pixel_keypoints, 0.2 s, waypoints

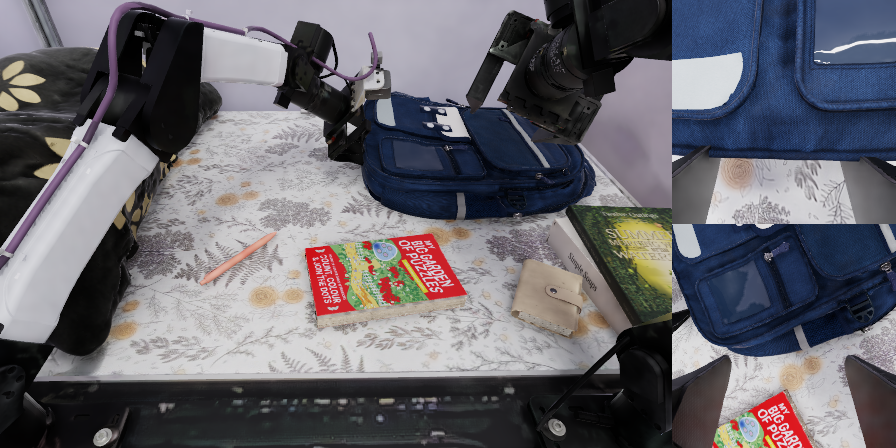R 229 -142 531, 11 -12 99, 90 43 -5, 87. L 53 -162 780, 80 30 51, -1 87 -50, 87. Camera 437, 1 -76 -65

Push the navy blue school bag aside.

R708314500 L479332497531404503529340500
